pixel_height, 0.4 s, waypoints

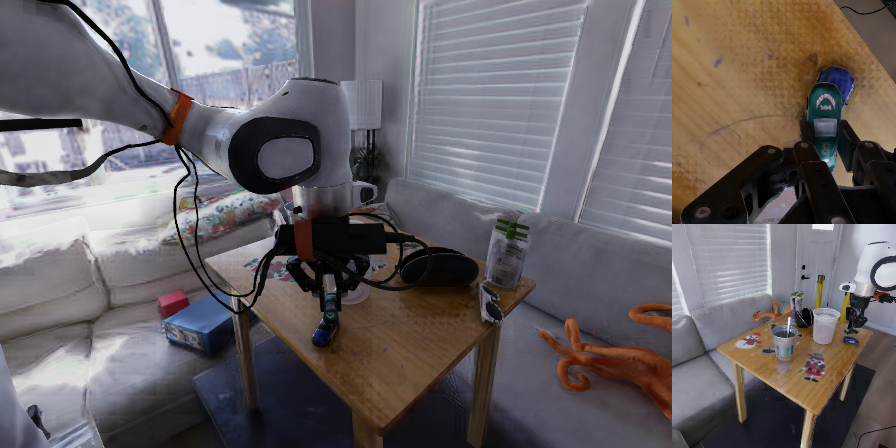R -17 336 458, 3 100 1, -100 3 3, 23. Camera 399, -1 39 92, 100 2 0

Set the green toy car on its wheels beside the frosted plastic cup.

R389301058498497503477
